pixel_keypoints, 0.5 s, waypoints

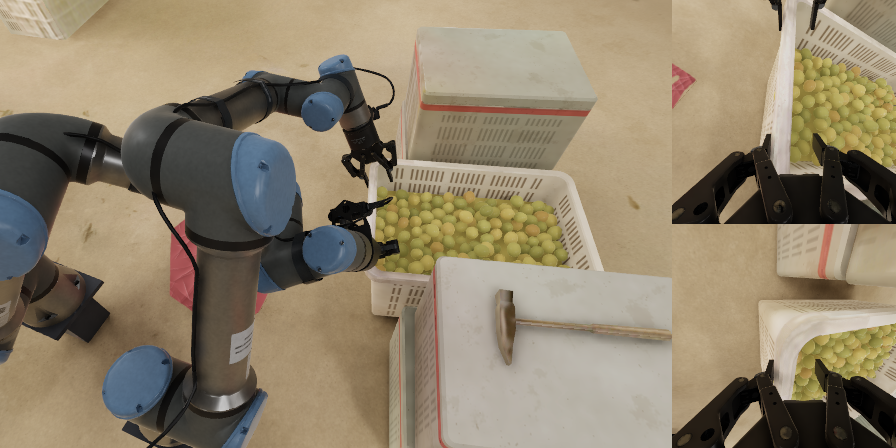R 113 -112 1046, 37 75 55, 92 -22 -32, 56. L 91 66 913, 34 8 94, 92 -22 -32, 56. Camera 1073, 0 -57 -82

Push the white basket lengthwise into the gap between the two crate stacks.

R531377501530442502561430500 L525544507558539503524550507
